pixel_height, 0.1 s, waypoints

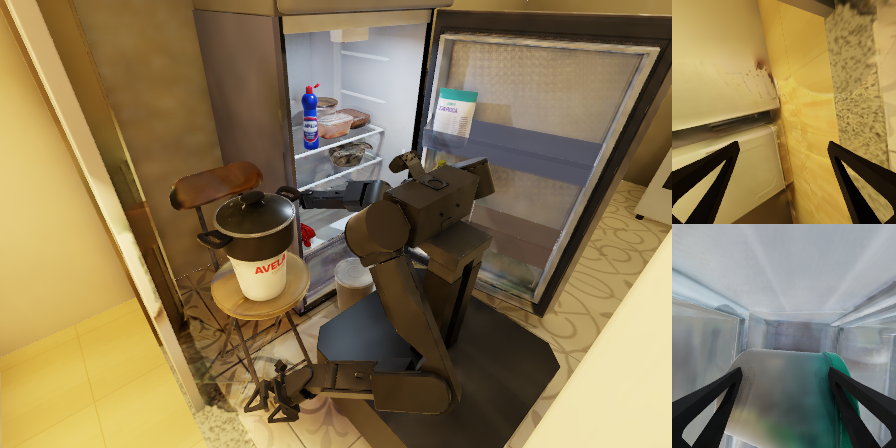R -260 775 1333, -89 22 40, -21 -97 8, 99. L -201 926 462, -82 50 -27, 48 86 16, 99. Camera 1224, 0 56 83, 100 0 0

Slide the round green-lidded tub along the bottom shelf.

R284198435497513498501 L260413299500500499500
